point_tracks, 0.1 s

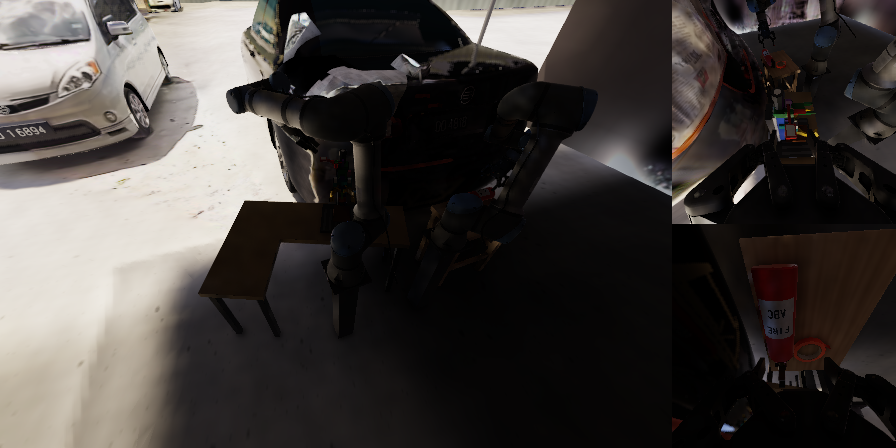R 824 -207 1346, -43 74 52, 34 66 -67, 87. L -88 -337 1082, 70 53 48, -6 71 -70, 49. Camera 1448, 0 -70 -71
0: (502.4, 167.8, 1.284)
1: (478.3, 181.1, 1.382)
2: (492.8, 192.1, 1.310)
10: (295.0, 128.7, 1.024)
11: (315.3, 152.0, 1.058)
12: (317.1, 144.2, 1.106)

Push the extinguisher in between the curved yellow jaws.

0: (496.3, 174.1, 1.326)
1: (473.2, 186.4, 1.424)
2: (487.0, 197.5, 1.354)
